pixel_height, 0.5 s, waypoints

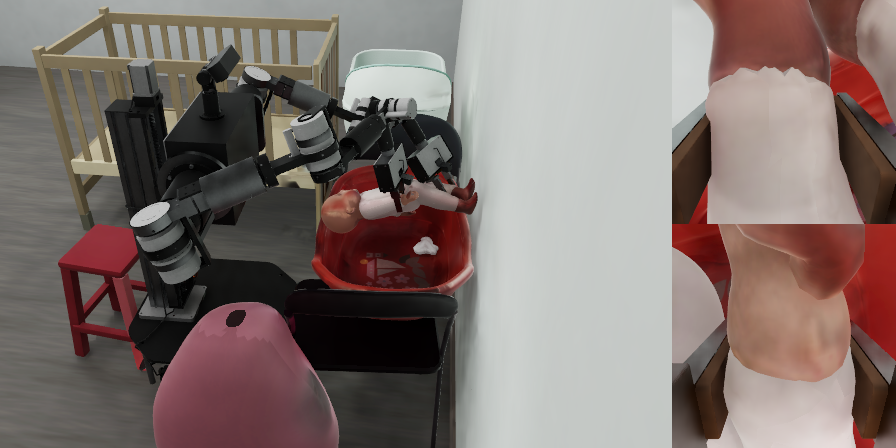R 189 944 1479, 27 96 -11, -37 0 -93, 32. L 349 961 1577, 54 79 -30, -63 13 -77, 40. Camera 1291, 0 56 83, 100 0 0

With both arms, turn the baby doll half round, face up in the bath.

R396205347502518503468 L452196330500519499460
